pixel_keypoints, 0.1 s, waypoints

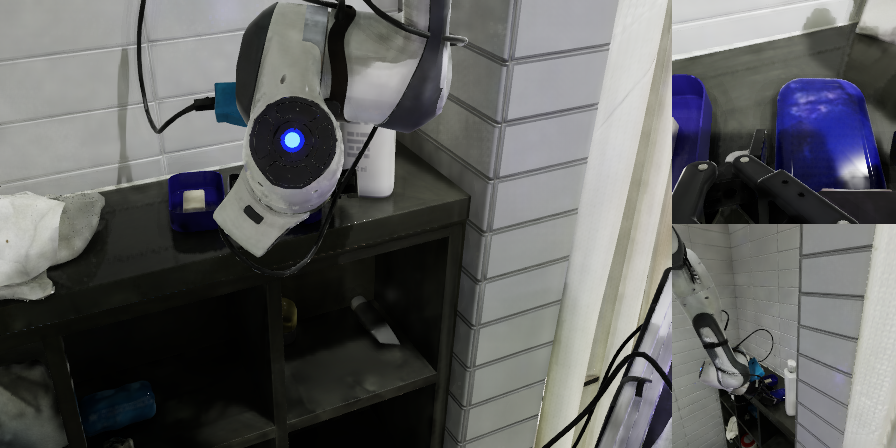R -53 -36 912, -6 8 99, 100 -5 6, 88. Camera 738, 0 -86 -51

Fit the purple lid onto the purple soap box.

R455436499412458500499453499
